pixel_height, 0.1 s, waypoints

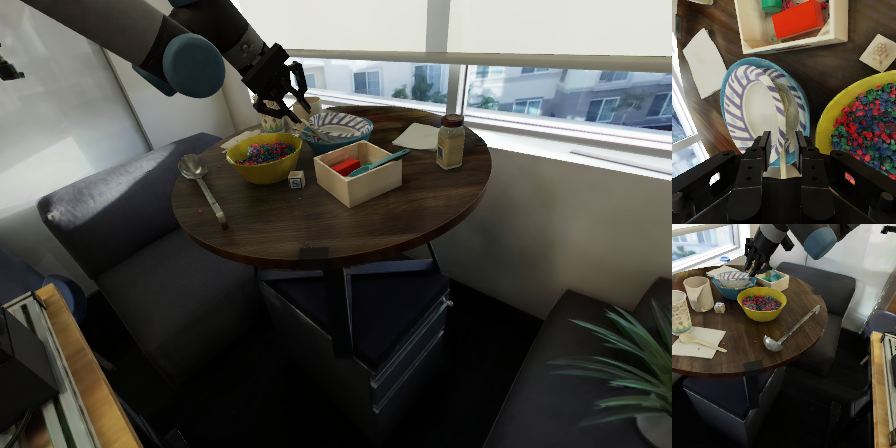R -108 227 733, 43 84 33, -77 54 -35, 24. Camera 361, -7 60 80, 99 11 0

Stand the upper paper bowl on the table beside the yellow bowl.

R300111135500500500500
